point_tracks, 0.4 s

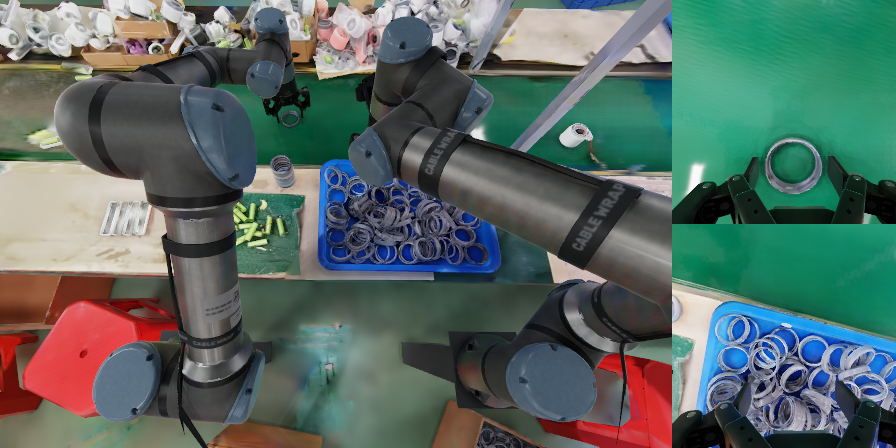R 103 -159 712, 0 37 93, 97 -23 9, 87. L -151 -350 945, 0 36 93, 97 -23 10, 75. Camera 756, 0 -37 -93
0: (385.3, 126.6, 0.600)
1: (356.7, 164.3, 0.707)
2: (398.0, 155.1, 0.717)
10: (284.1, 88.2, 0.834)
11: (304.2, 114.7, 0.950)
12: (275.8, 120.4, 0.941)

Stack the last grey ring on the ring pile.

0: (385.5, 125.8, 0.598)
1: (356.8, 163.8, 0.704)
2: (398.3, 154.6, 0.714)
10: (283.7, 86.4, 0.827)
11: (295.2, 115.0, 0.940)
12: (284.2, 117.2, 0.937)
